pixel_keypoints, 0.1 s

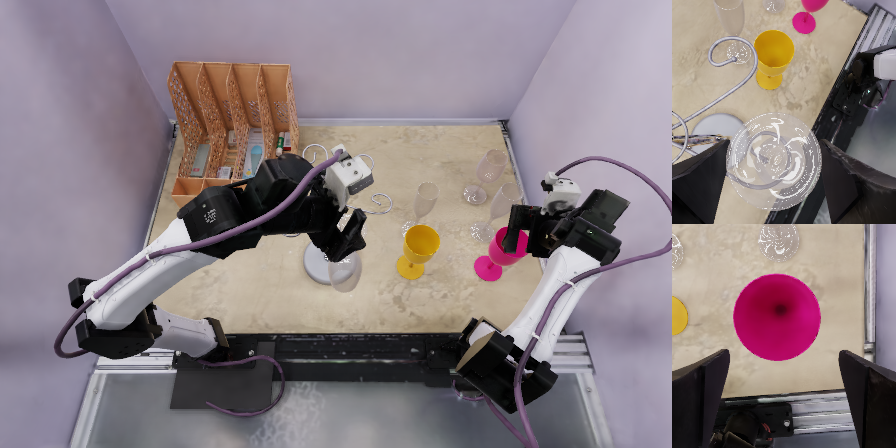R 424 40 820, 5 -16 99, 99 10 -4, 88. L 26 5 657, 78 -5 63, 47 70 -53, 69. Camera 951, 0 -49 -87

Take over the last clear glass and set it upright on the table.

R718546500663523500715531500 L456510491520518507508489474
